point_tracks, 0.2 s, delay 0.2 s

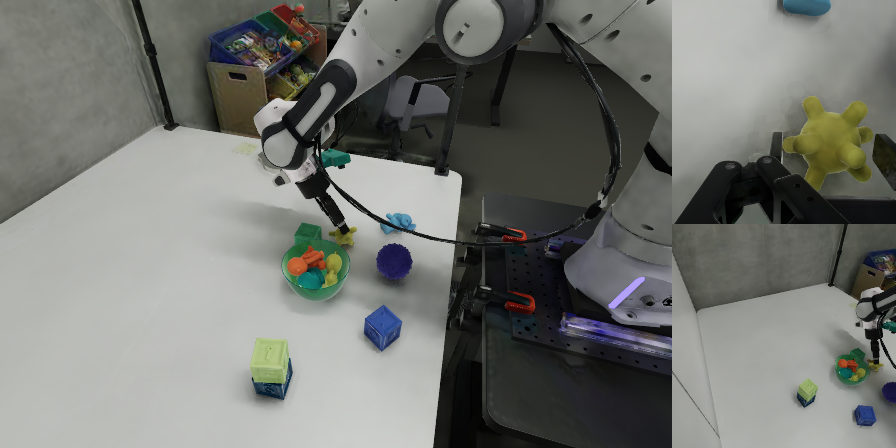R 14 7 932, 50 77 39, 27 29 -92, 68. Camera 663, 0 -76 -65
0: (317.1, 189.1, 0.885)
1: (336.6, 222.0, 0.973)
2: (346.5, 232.1, 0.892)

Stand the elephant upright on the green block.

0: (312.0, 179.0, 0.874)
1: (332.1, 213.1, 0.962)
2: (341.8, 222.7, 0.881)
